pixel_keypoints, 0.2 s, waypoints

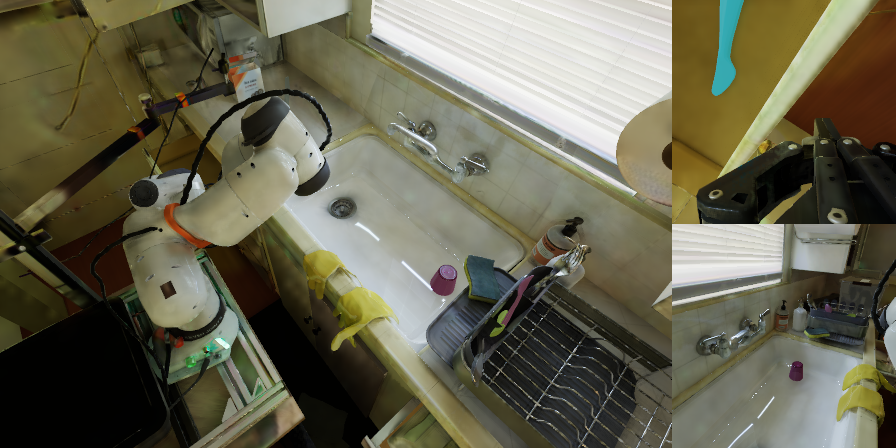R -558 -33 1181, -25 12 96, -42 88 -22, 1. Camera 1006, 0 -61 -79

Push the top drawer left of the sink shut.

R335484534347489532346493535
